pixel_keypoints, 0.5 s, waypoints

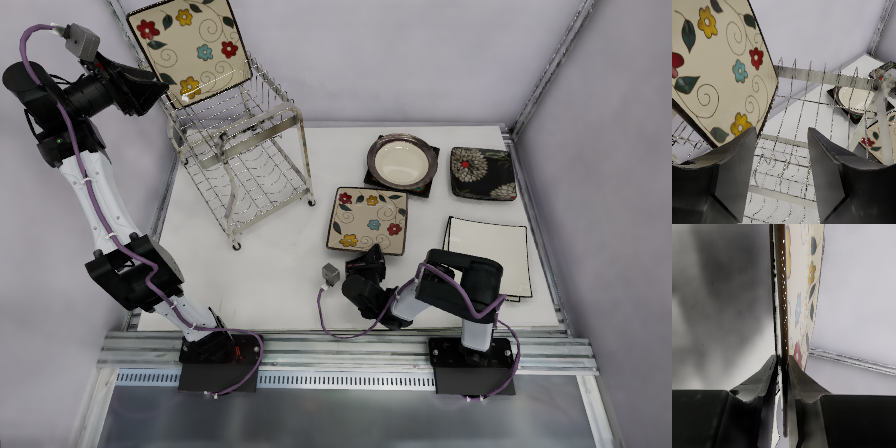R 102 68 996, -10 -69 71, -4 -71 -70, 8. L -357 -283 720, 67 -65 35, 74 59 -32, 44. Camera 969, -1 -49 -87

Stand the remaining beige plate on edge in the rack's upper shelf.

R561594417547530398549523400 L292357491356316483339300506
